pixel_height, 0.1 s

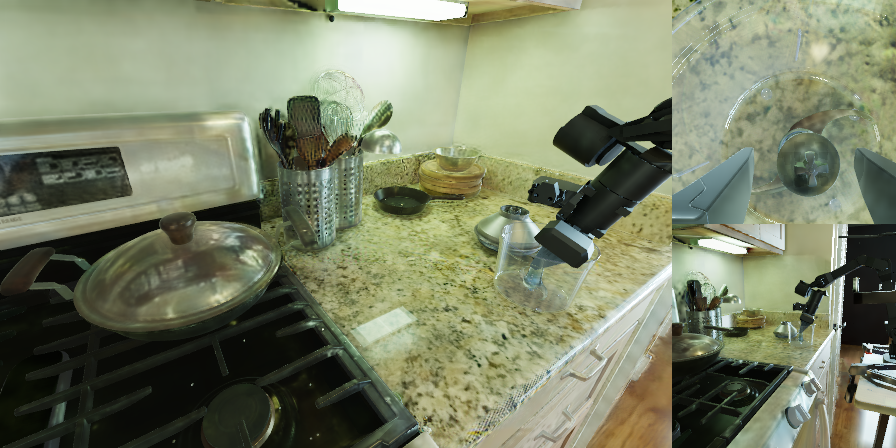R 337 277 429, -27 92 28, 72 0 69, 47. Camera 352, 0 44 90, 100 1 0

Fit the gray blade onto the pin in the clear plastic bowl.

R546251087500500500499
